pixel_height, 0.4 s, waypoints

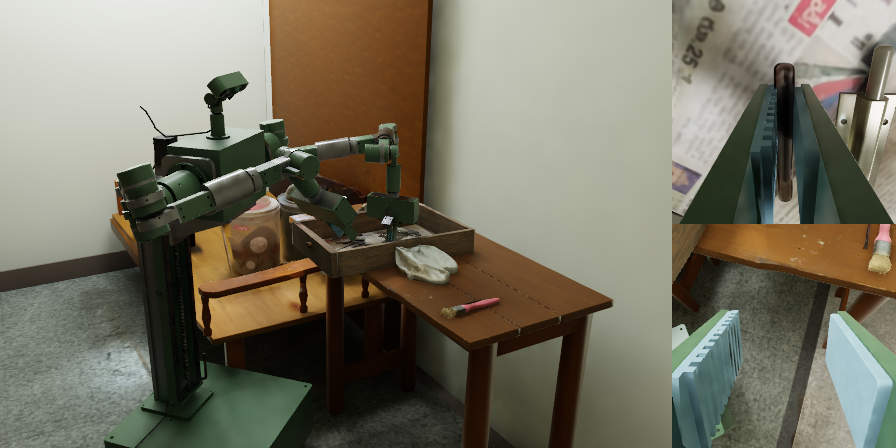R 24 568 1496, 47 77 44, 69 0 -73, 39. L 174 759 1914, 0 100 0, -90 0 45, 7. Camera 804, 0 34 94, 100 0 0

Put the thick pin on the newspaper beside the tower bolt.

R346233236500500500499 L391247029500500500493
